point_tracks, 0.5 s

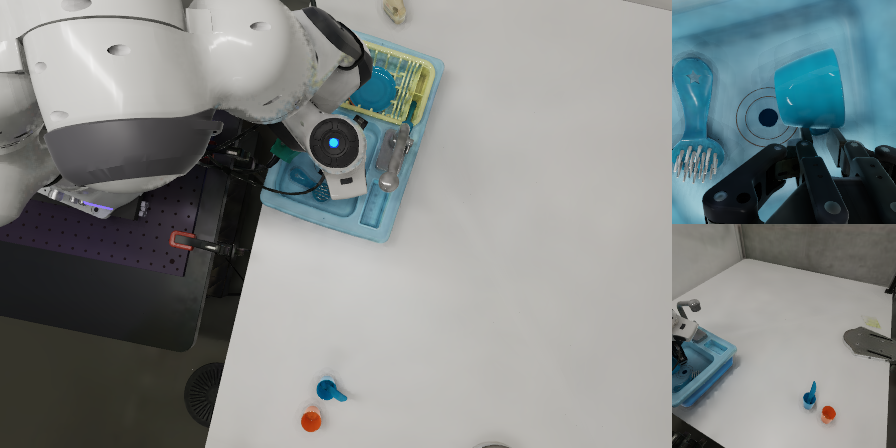R 17 -155 1003, 5 -14 99, 55 -82 -14, 22. Camera 1053, 0 -6 -100
0: (342.0, 147.4, 0.884)
1: (338.8, 157.0, 1.006)
2: (350.0, 139.9, 1.000)

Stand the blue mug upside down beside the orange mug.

0: (351.2, 153.9, 0.885)
1: (349.1, 157.6, 1.005)
2: (355.2, 149.8, 1.002)
